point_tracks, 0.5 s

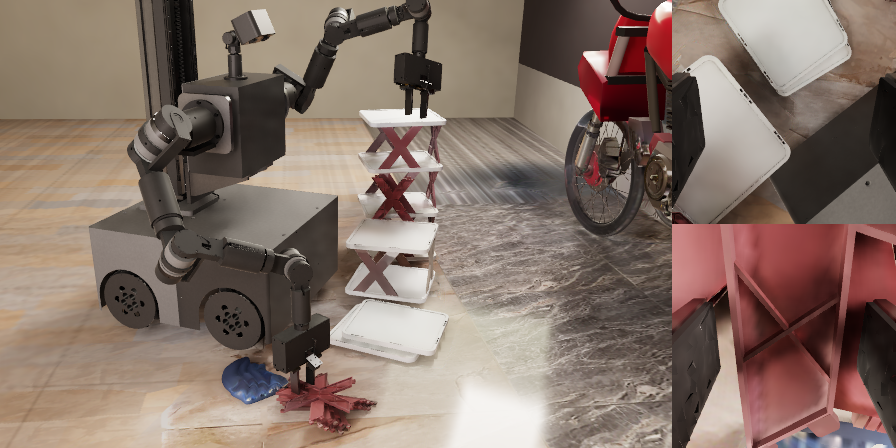R -82 396 1624, 0 94 35, -65 27 -71, 44. L 238 -331 1945, -6 100 -3, -79 -6 -62, 52. Camera 973, 0 -94 -34
0: (302.0, 341.4, 1.582)
1: (311.8, 378.2, 1.647)
2: (294.0, 389.6, 1.601)
10: (418.4, 72.2, 1.949)
11: (407.4, 110.2, 1.923)
12: (424.7, 114.4, 1.967)

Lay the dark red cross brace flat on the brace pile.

0: (301.0, 312.2, 1.557)
1: (311.1, 350.8, 1.622)
2: (293.2, 361.5, 1.576)
10: (418.3, 72.2, 1.949)
11: (407.4, 110.2, 1.923)
12: (424.6, 114.3, 1.967)
